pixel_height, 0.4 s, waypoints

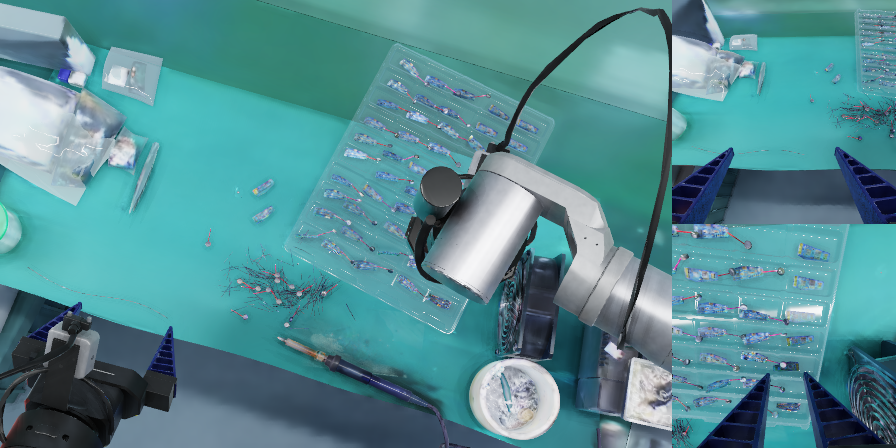R 142 989 155, 4 99 12, 94 0 -34, 36. L -236 928 75, 19 59 79, 97 2 -26, 103. Camera 1016, 0 98 20, 100 0 0

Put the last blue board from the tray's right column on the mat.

R453261016500500500499
